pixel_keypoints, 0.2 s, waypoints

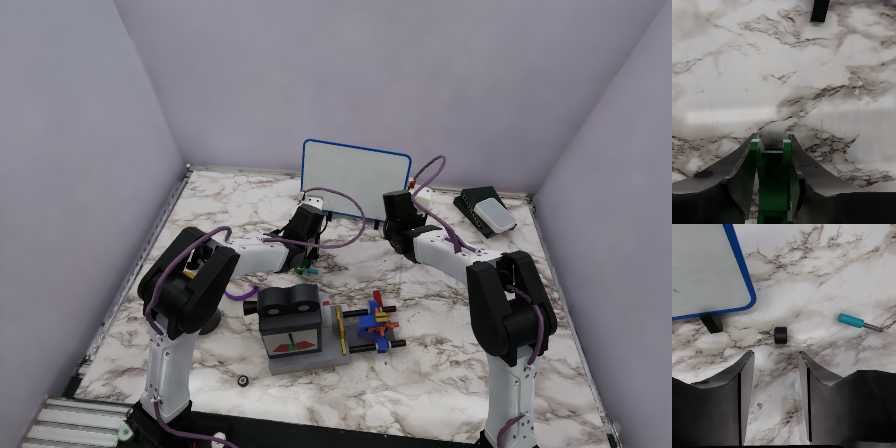R 183 21 941, 26 -22 94, 94 28 -20, 41. L -77 56 955, 9 -19 98, 99 13 -7, 26. Camera 810, 3 -63 -78

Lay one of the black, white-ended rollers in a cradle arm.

R562533528554510526578520524 L464549500478532500466528499
